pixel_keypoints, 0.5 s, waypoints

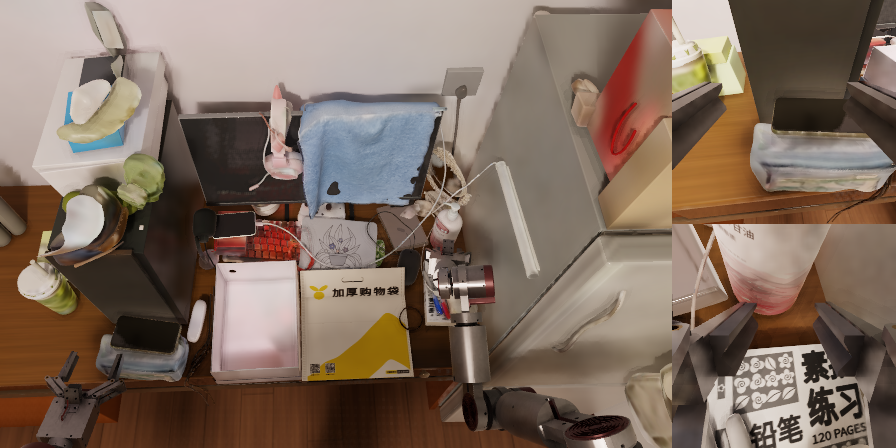R 300 74 1433, 22 -14 96, 97 8 -22, 43. L -505 276 1143, 1 -64 77, 100 6 4, 83. Camera 1322, 1 -49 -87

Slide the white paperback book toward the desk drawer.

R608558512596543512623547510 L244768500289695500241691500
